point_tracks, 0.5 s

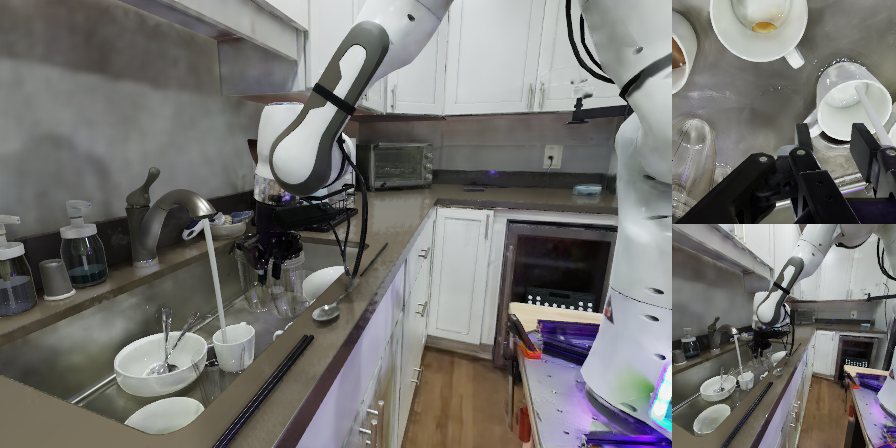R -140 108 727, -15 93 34, -65 16 -74, 32. Camera 278, 0 -97 -23
0: (274.3, 222.4, 0.686)
1: (278.9, 272.4, 0.746)
2: (259.1, 279.2, 0.708)

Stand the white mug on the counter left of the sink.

0: (261.2, 242.4, 0.692)
1: (267.7, 289.7, 0.754)
2: (245.2, 295.7, 0.722)
